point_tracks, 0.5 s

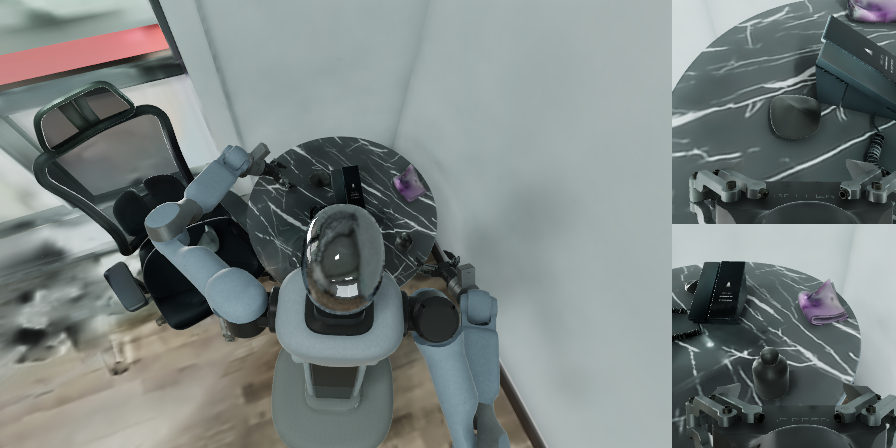R 329 106 1227, -23 -42 88, 96 -22 15, 103. L -181 -193 1434, 56 9 83, 47 78 -41, 103. Camera 1282, 1 -47 -88
0: (446.9, 272.5, 1.122)
1: (413.2, 258.1, 1.218)
2: (445.5, 249.9, 1.236)
10: (271.4, 170.7, 1.335)
11: (298.4, 188.3, 1.409)
12: (285.9, 166.5, 1.459)

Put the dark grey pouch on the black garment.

10: (277.1, 167.8, 1.346)
11: (303.6, 186.1, 1.417)
12: (292.6, 163.8, 1.468)
